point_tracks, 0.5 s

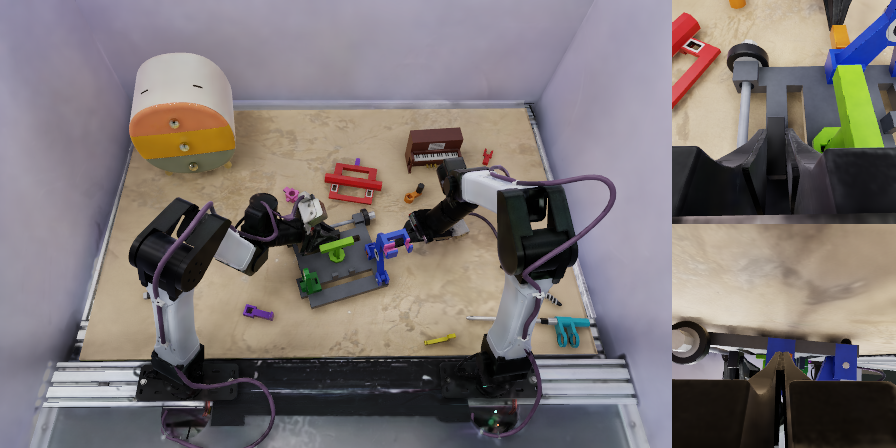R 150 45 1042, -50 51 70, 35 86 -38, 0. L -10 22 1042, 92 -12 37, 30 83 -47, 14. Camera 966, 0 -49 -87
0: (434.0, 216.3, 0.958)
1: (398.6, 239.4, 1.045)
2: (402.0, 246.9, 1.038)
10: (282.3, 240.6, 0.998)
11: (334.0, 239.7, 1.034)
12: (329.7, 227.5, 1.050)

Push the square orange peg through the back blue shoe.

0: (426.8, 218.6, 0.949)
1: (388.4, 243.2, 1.027)
2: (392.0, 250.7, 1.019)
10: (285.3, 235.9, 0.991)
11: (336.6, 230.2, 1.028)
12: (333.8, 222.9, 1.036)
